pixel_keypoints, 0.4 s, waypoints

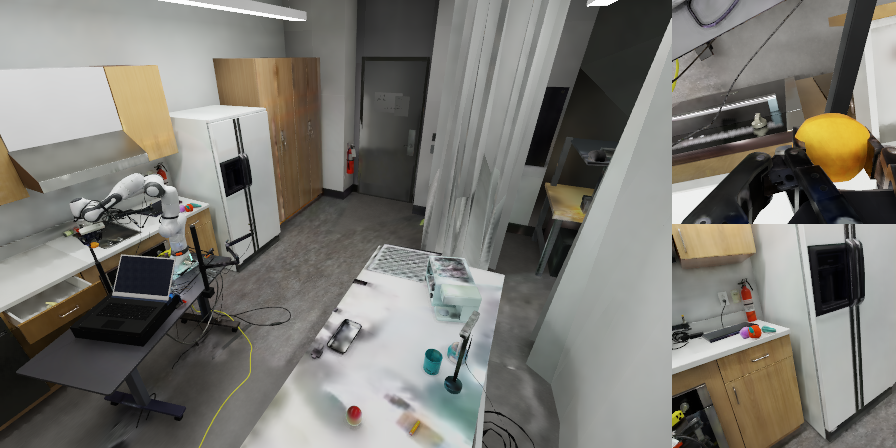R -1668 149 2171, -3 88 48, -61 37 -70, 42. Camera 1543, 0 -88 -48

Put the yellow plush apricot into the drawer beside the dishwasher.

R222532457231553450227556463
